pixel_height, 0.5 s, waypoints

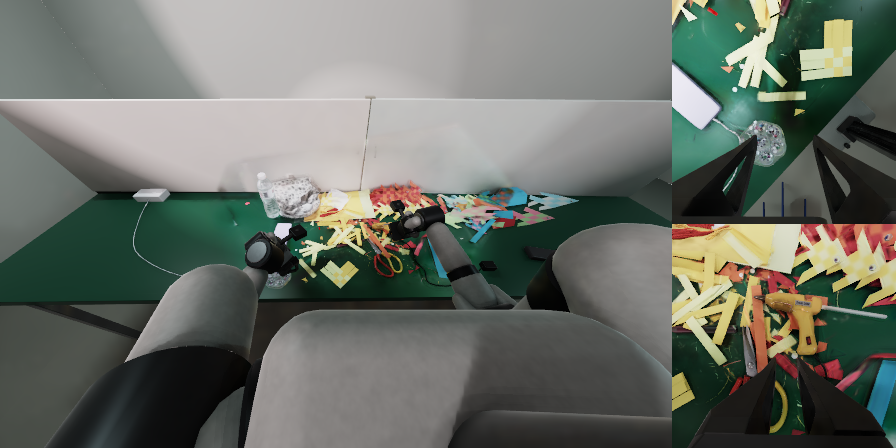R 235 576 498, -14 85 50, 96 -1 28, 25. L -154 547 343, 26 94 22, 65 0 -76, 68. Base. Camera 658, 0 72 69, 100 0 0

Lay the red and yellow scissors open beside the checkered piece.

R383257039486454495501 L290262111499500500501 B500500500
